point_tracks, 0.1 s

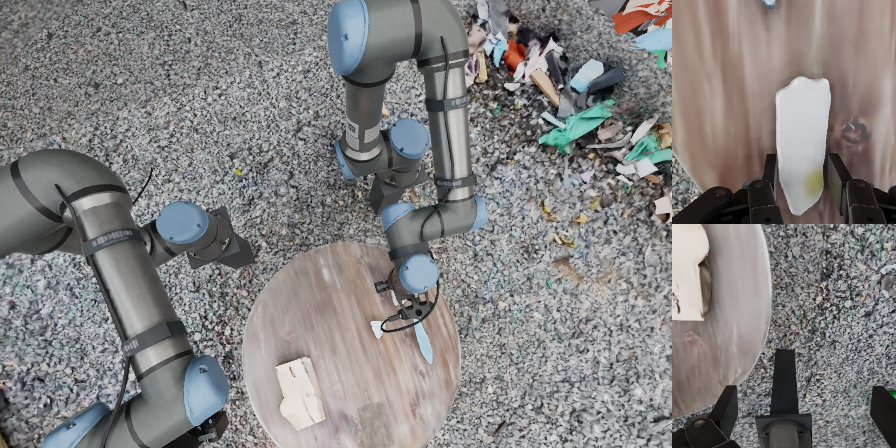R -282 391 733, -7 3 100, -95 30 -7, 87. L 168 167 1025, 0 23 97, -95 29 -7, 37. Camera 1057, 0 -23 -97
0: (174.6, 452.8, 0.614)
1: (222.7, 408.2, 0.737)
2: (170.9, 426.0, 0.729)
10: (402.8, 279.7, 0.908)
11: (385.7, 286.0, 1.023)
12: (404.7, 279.9, 1.027)

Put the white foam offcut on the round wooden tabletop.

0: (174.8, 452.9, 0.613)
1: (222.7, 408.1, 0.737)
2: (170.9, 426.0, 0.729)
10: (403.1, 279.1, 0.906)
11: (382.2, 286.6, 1.020)
12: (408.5, 278.2, 1.025)
